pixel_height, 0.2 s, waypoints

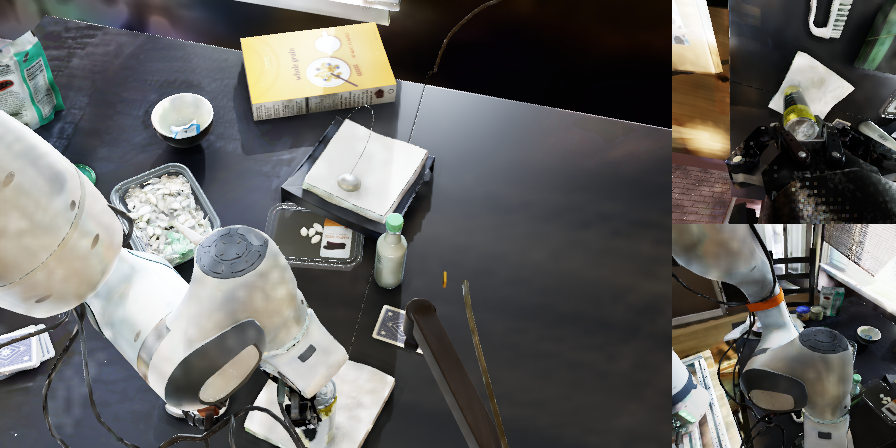R -26 901 386, 21 98 0, -2 1 100, 56. Camera 1037, 0 80 60, 100 0 0

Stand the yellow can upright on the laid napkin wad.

R314396137500500500460
